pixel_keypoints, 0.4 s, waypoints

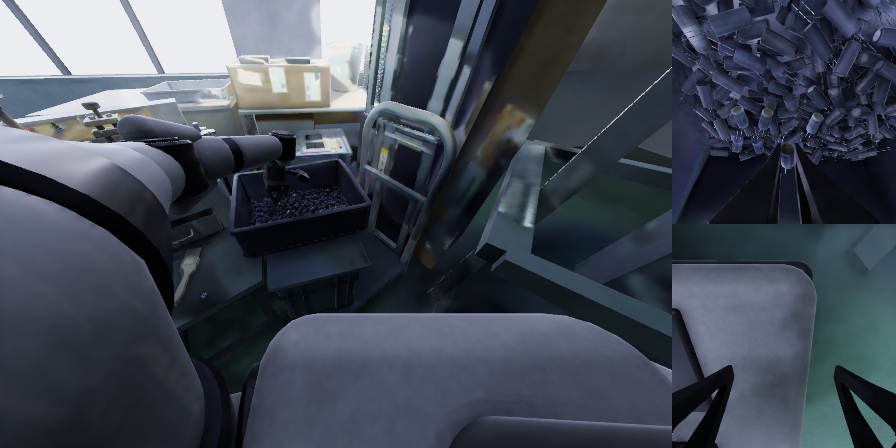R 254 469 614, -1 69 72, 100 1 1, 89. L -212 -86 662, -21 74 64, 41 66 -63, 11. Base. Camera 505, 1 -70 -72

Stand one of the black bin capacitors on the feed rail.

R590704500 L440418499440467504439462493 B500500500
